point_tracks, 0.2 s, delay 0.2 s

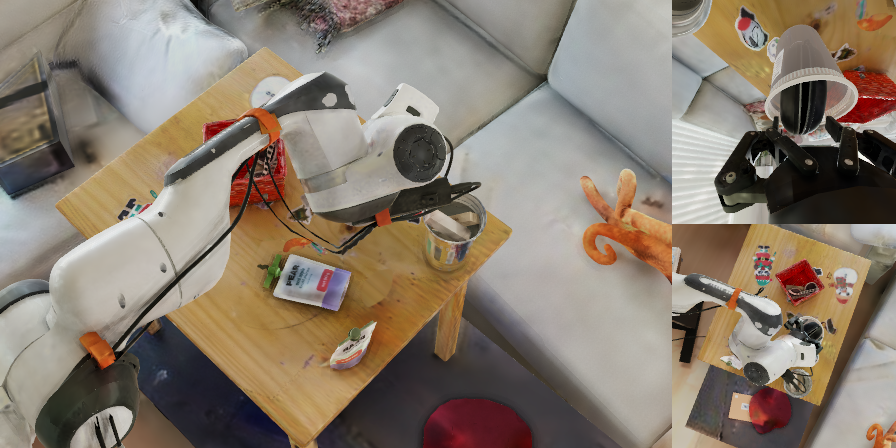R 35 -125 1275, -18 -12 98, -96 23 -15, 73. Camera 1180, 0 -51 -86
0: (375.2, 146.6, 1.158)
1: (386.3, 138.1, 1.282)
2: (329.6, 151.2, 1.268)

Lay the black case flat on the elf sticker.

0: (372.3, 155.7, 1.171)
1: (384.3, 146.2, 1.295)
2: (328.5, 159.1, 1.282)
